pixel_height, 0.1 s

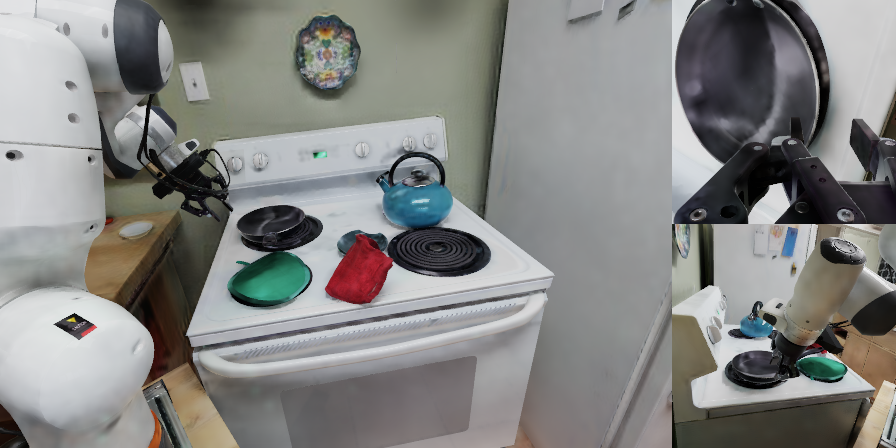R -349 351 867, 49 86 13, -83 51 -24, 42. Camera 443, -4 43 90, 100 9 0

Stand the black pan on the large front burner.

R233223056500501501501
